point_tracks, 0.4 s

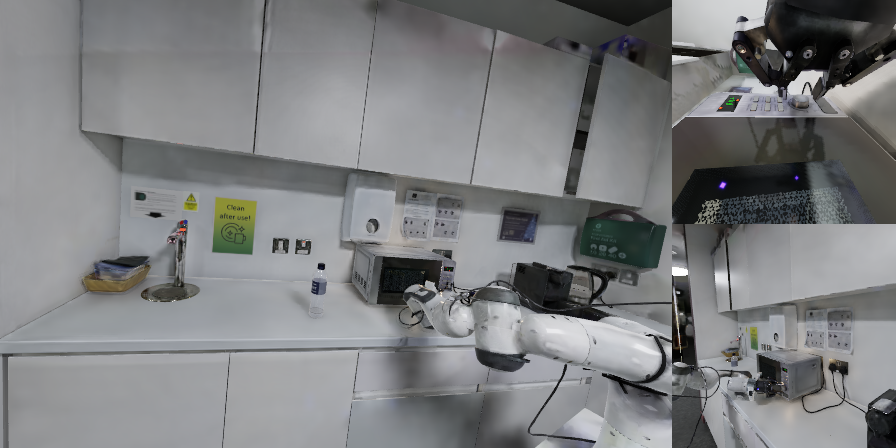R 551 344 1316, 39 7 92, -18 98 1, 49. Camera 498, 12 -99 -10
0: (446.9, 297.8, 1.206)
1: (448.3, 286.4, 1.316)
2: (445.7, 300.0, 1.316)

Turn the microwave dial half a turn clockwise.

0: (446.4, 297.6, 1.211)
1: (448.0, 286.6, 1.321)
2: (445.3, 300.3, 1.321)
